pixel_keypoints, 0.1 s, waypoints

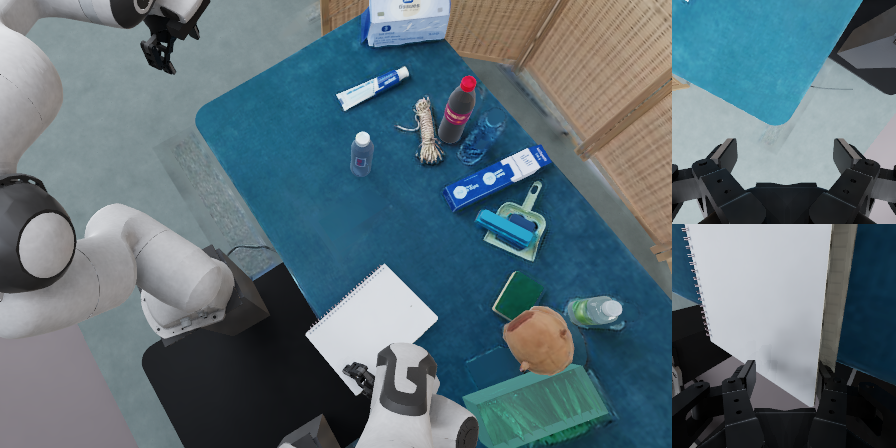R 45 345 1032, -52 -1 86, 55 77 34, 50. L -308 -345 932, 0 28 96, -44 86 -26, 84. Camera 1130, 0 -28 -96

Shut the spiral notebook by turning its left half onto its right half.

R553757500513716501527744499 L327180500333276499362215501
